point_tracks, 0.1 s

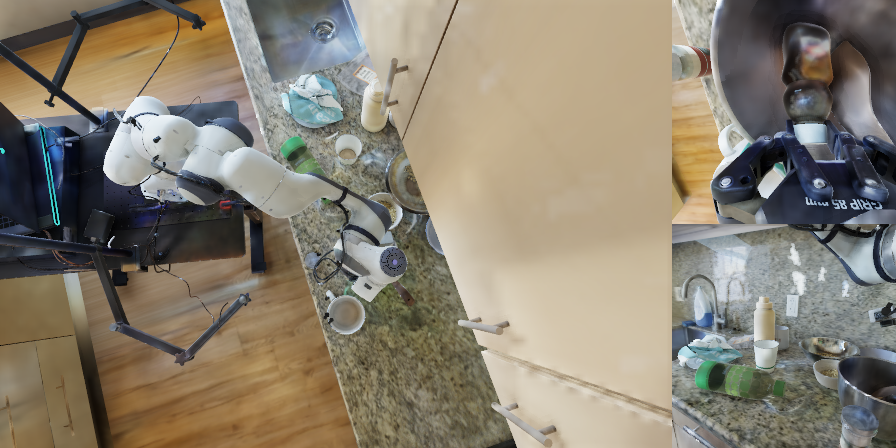R 93 162 1264, -12 21 97, 98 -12 15, 39. Camera 1372, -1 -18 -98
0: (373.8, 272.0, 1.148)
1: (356.5, 277.1, 1.260)
2: (374.6, 274.4, 1.269)

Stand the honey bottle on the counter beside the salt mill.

0: (373.2, 271.2, 1.146)
1: (361.8, 275.6, 1.260)
2: (368.0, 274.7, 1.263)
